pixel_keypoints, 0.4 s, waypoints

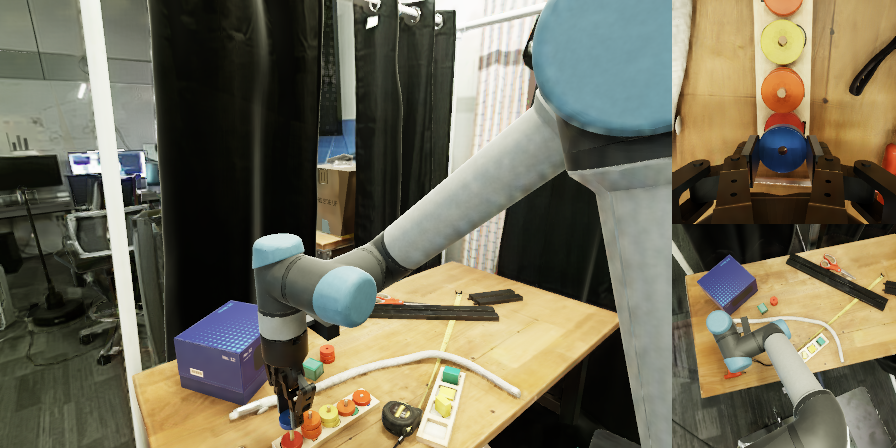R -78 315 609, 3 97 25, 62 17 -77, 33. Camera 536, -3 -97 -25

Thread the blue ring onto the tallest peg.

R450688501452774481458785522
